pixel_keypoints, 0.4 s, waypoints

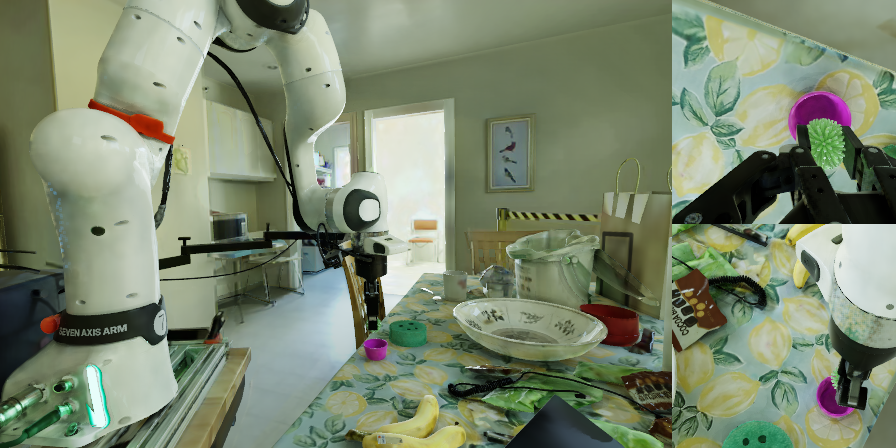R 87 231 798, 4 100 8, 9 -9 99, 27. Camera 375, -3 -100 -7

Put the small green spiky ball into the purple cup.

R538574511539650525538646491
